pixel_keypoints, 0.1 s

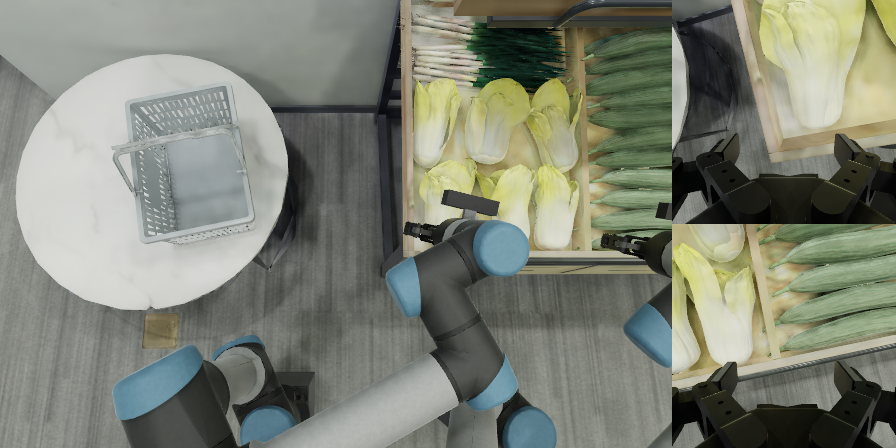R 559 38 815, 12 -9 99, 98 18 -10, 85. L 198 22 870, -10 -4 99, 97 22 10, 85. Camera 1197, 0 -23 -97

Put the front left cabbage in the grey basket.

R837544497767521498825535497 L647518497644515498596503495
